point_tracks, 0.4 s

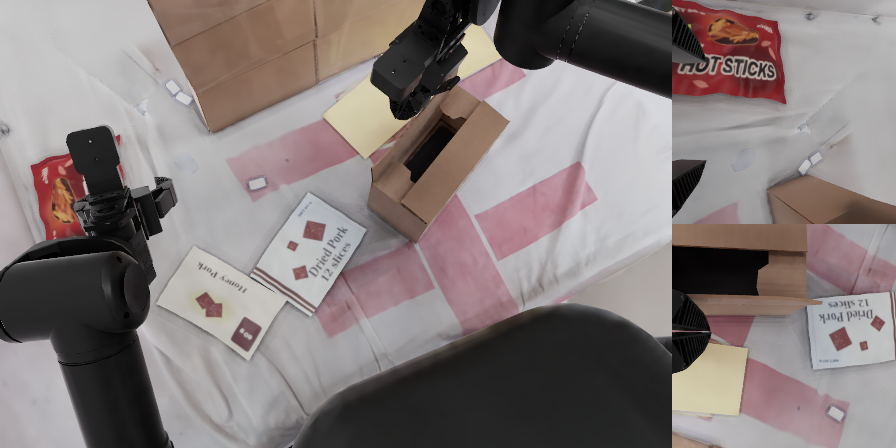R 100 -171 868, -17 42 89, -78 -61 15, 0. L -299 -46 848, -28 -31 91, 95 -26 20, 79. Camera 976, 0 -24 -97
0: (428.4, 53.4, 0.762)
1: (409.0, 112.7, 0.867)
2: (398.3, 104.8, 0.870)
10: (124.6, 217.1, 0.739)
11: (163.3, 183.6, 0.858)
12: (93.6, 200.5, 0.838)

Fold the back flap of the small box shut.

0: (456.8, 74.2, 0.755)
1: (434.0, 131.5, 0.861)
2: (423.1, 123.5, 0.864)
10: (124.5, 217.1, 0.739)
11: (163.0, 183.7, 0.857)
12: (93.7, 200.5, 0.838)
